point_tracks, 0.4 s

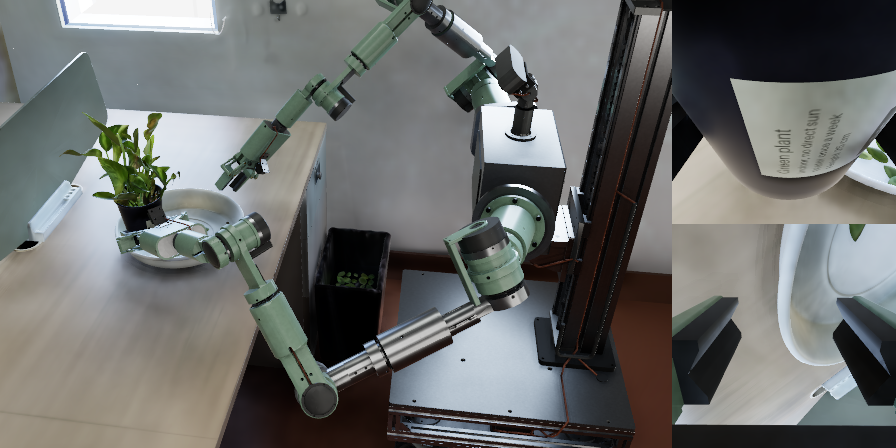R -264 -95 1804, -65 69 32, -45 -1 -89, 47. L -384 10 1474, -56 -11 82, 79 -35 50, 71. Camera 1012, 0 -83 -56
0: (258.4, 150.2, 1.765)
1: (235.9, 186.1, 1.834)
2: (220.0, 184.6, 1.773)
10: (167.0, 236.4, 1.376)
11: (165.1, 221.2, 1.497)
12: (123.1, 237.1, 1.451)

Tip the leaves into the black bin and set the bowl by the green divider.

0: (253.3, 157.2, 1.771)
1: (228.9, 192.3, 1.832)
2: (217.5, 191.6, 1.789)
10: (167.9, 236.5, 1.379)
11: (156.7, 224.4, 1.490)
12: (133.7, 233.0, 1.465)
